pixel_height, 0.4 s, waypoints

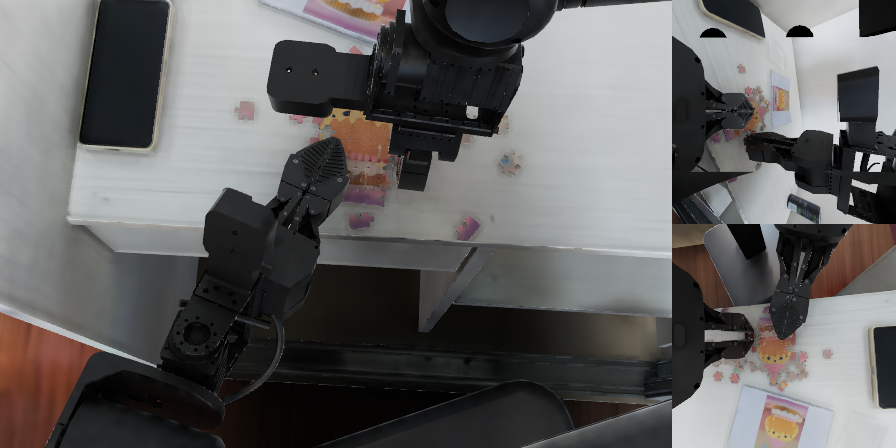R 74 770 259, 0 100 1, 13 -1 99, 14. L -7 755 260, 37 43 82, 91 0 -41, 0. Camera 797, 0 97 25, 100 0 0

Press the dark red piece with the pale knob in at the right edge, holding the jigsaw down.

R404165020500500500497 L339140027500500500500
